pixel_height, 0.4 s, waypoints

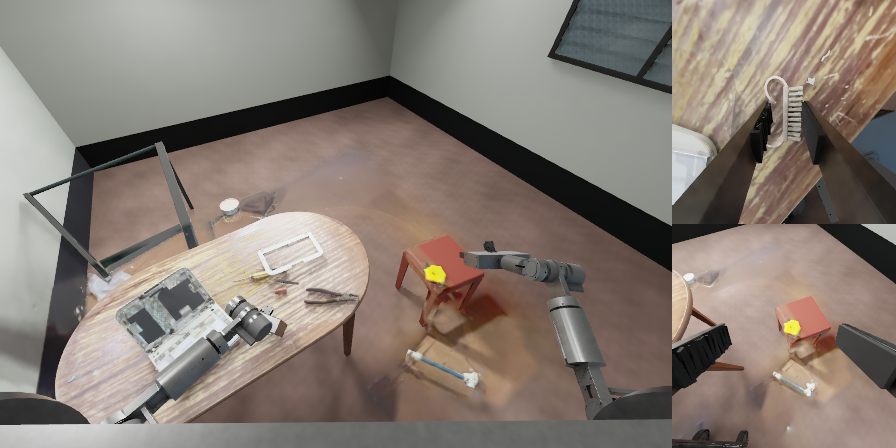R 489 831 640, -3 70 71, 100 2 2, 96. L -243 985 449, 10 96 25, 93 0 -37, 26. Base. Camera 1040, -1 72 69, 100 1 0

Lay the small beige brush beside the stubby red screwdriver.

R476255209 L272319054500500500492 B500500500
